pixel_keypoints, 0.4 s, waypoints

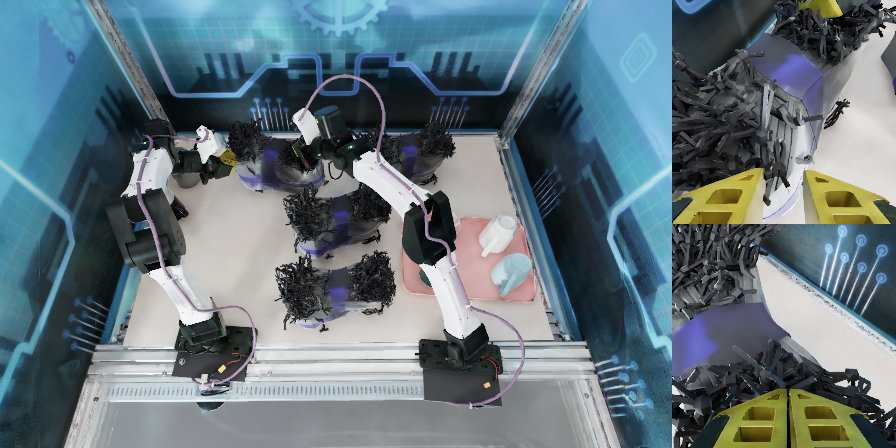R -102 -214 1012, -64 -21 74, 66 -65 39, 0. L -276 -169 984, 77 -14 62, 42 85 -33, 19. Camera 963, 0 -50 -86

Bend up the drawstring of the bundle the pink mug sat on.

R491381479458375474463369474 L349406487399412483393391486
